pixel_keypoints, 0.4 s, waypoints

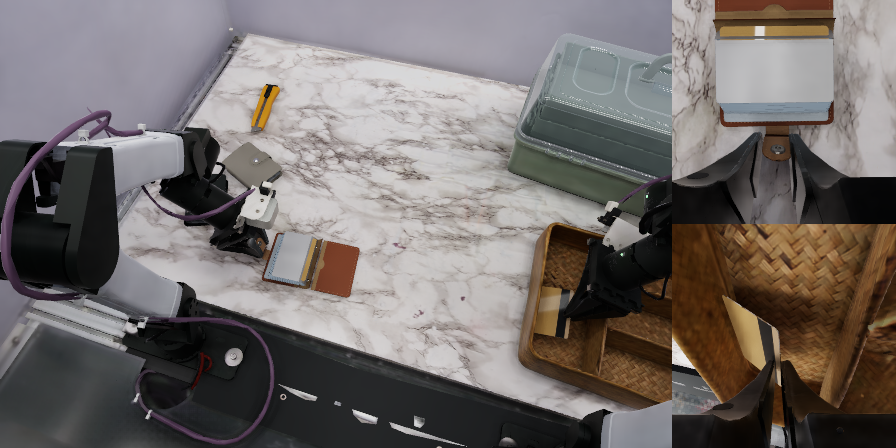R 379 134 691, -24 43 87, 90 43 4, 5. L -133 36 769, 73 50 48, -23 83 -51, 20. Camera 714, -1 -52 -85

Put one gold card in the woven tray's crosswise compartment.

R792596509729629508739637506 L367479500423542503428519497
